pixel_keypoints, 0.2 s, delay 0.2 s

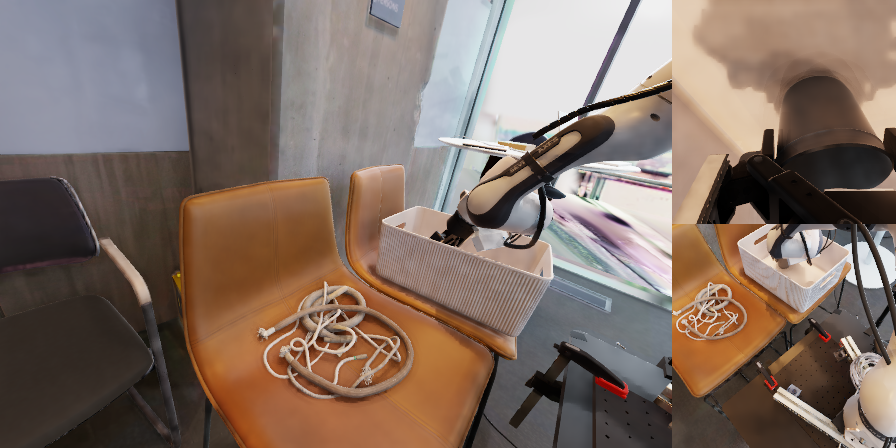R 294 94 821, -36 68 64, -84 7 -55, 79. Camera 407, 12 -90 -41

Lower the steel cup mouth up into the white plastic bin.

R624504494608540498585546491
